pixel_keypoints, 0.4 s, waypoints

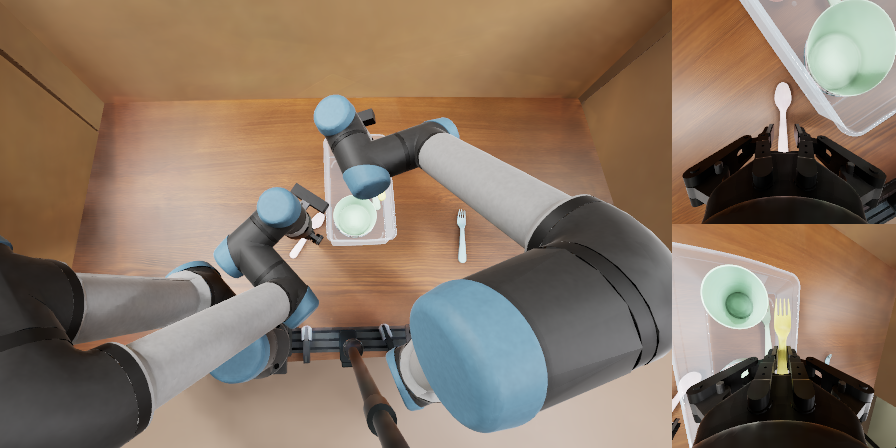R 104 -142 860, 38 21 90, 92 -19 -35, 13. L -85 22 891, 8 19 98, 83 53 -17, 33. Camera 918, 0 -30 -95

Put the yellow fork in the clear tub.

R524402541534429533541426539 L460502525476521523462508521
